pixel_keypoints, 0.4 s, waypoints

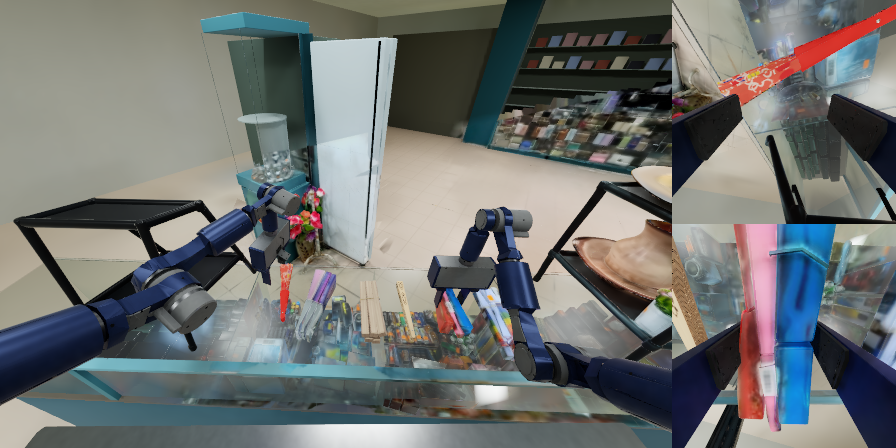R 342 240 699, 0 82 57, 100 2 -3, 57. L -207 156 766, -11 77 63, -31 58 -76, 85. Base. Camera 658, 0 -82 -58

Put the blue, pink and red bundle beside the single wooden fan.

R621585522599623520618624521 L437531500430589495447551505 B500500500
